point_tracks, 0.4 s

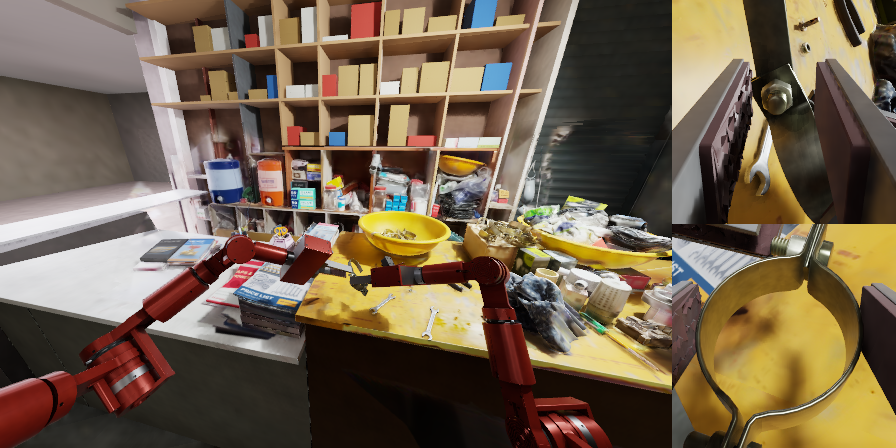R 70 160 612, -70 24 67, 71 17 68, 50. L 26 140 638, 84 29 45, 52 -64 -57, 20. Base. Camera 458, 0 -94 -35
0: (399.0, 277.3, 0.531)
1: (352.7, 280.6, 0.588)
2: (368.4, 280.5, 0.636)
10: (308.3, 262.8, 0.585)
11: (348.8, 267.8, 0.627)
12: (341.3, 274.9, 0.650)
base: (0.000, 0.000, 0.000)

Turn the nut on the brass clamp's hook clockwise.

0: (399.0, 277.3, 0.531)
1: (357.5, 280.5, 0.602)
2: (364.1, 280.5, 0.622)
10: (307.6, 262.7, 0.584)
11: (348.4, 267.5, 0.625)
12: (340.4, 275.0, 0.650)
